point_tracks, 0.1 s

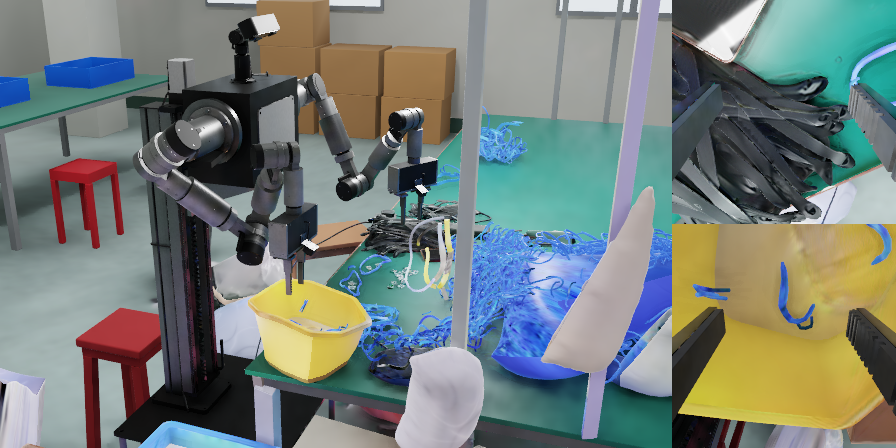R -94 137 1688, -1 94 34, -39 31 -87, 55. L 225 -18 2209, 0 93 36, -79 21 -57, 60. Camera 869, 0 -94 -34
0: (294.2, 235.0, 1.647)
1: (302.0, 277.9, 1.720)
2: (287.6, 290.4, 1.655)
10: (412.9, 179.8, 2.166)
11: (401.4, 220.9, 2.186)
12: (420.9, 215.3, 2.232)

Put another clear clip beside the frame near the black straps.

0: (294.2, 235.1, 1.647)
1: (301.9, 278.0, 1.720)
2: (287.5, 290.5, 1.655)
10: (419.6, 172.0, 2.174)
11: (409.0, 213.4, 2.190)
12: (427.1, 207.7, 2.239)
